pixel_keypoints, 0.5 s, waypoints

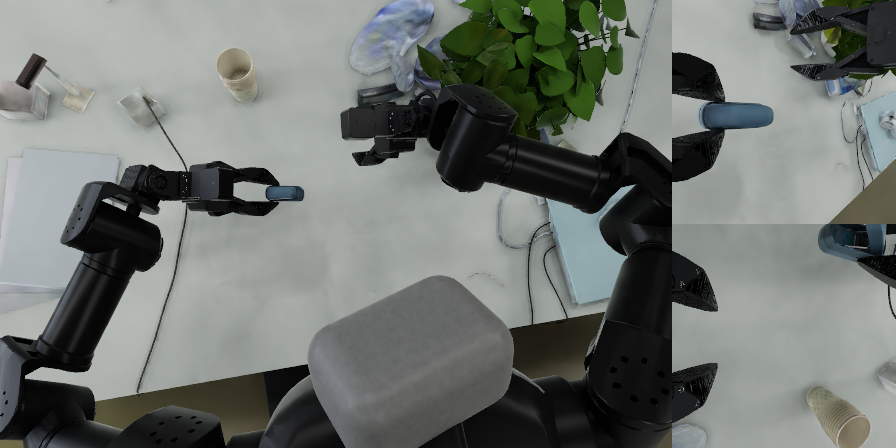R 37 -167 1027, -46 -3 89, -6 -100 -6, 53. L -117 -57 980, 71 2 70, -3 100 0, 28. Camera 1130, 0 -17 -98

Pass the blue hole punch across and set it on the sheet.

R574291585555336586550280584 L383448500438463500439446500
